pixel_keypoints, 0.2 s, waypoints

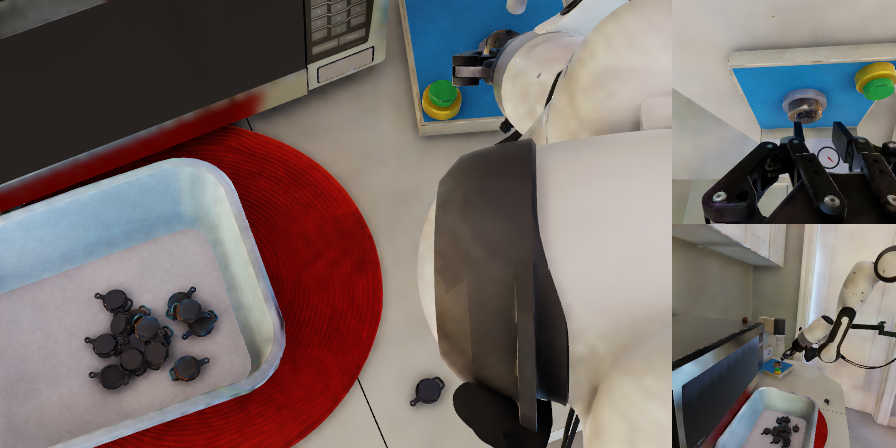R 173 -160 1061, 0 -25 97, -100 2 0, 34. Camera 954, 0 -47 -88

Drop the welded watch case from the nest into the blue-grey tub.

R701281503706252502655253502
